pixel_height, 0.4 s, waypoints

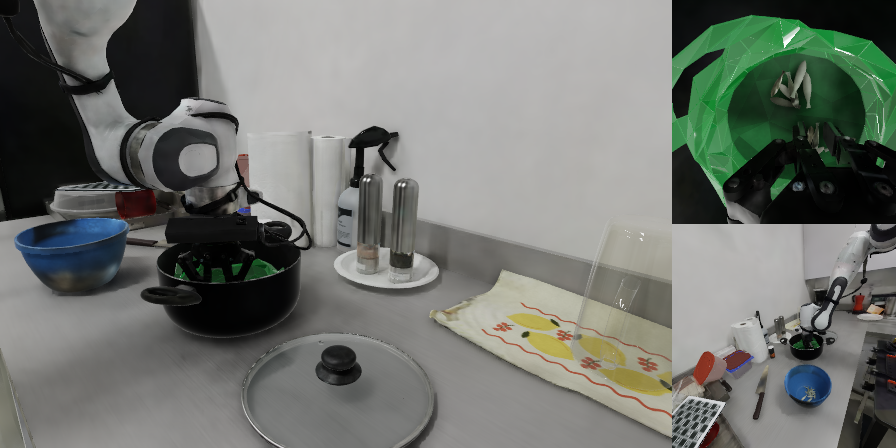R -202 348 678, 0 100 0, -99 0 -16, 26. Camera 368, 1 29 96, 100 -2 0

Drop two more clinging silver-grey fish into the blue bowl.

R220299019500500501474
